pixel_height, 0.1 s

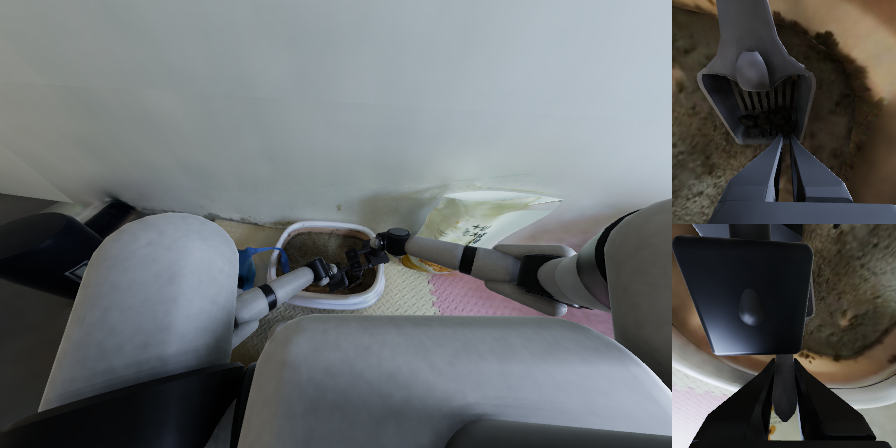R 143 631 396, -5 100 5, -28 -7 96, 21. L 40 719 352, 41 90 11, 26 0 -97, 9. Base. Camera 753, 1 72 69, 100 -1 0

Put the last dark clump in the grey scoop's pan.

R370263121500500501479 L343284035500500501499 B500500500
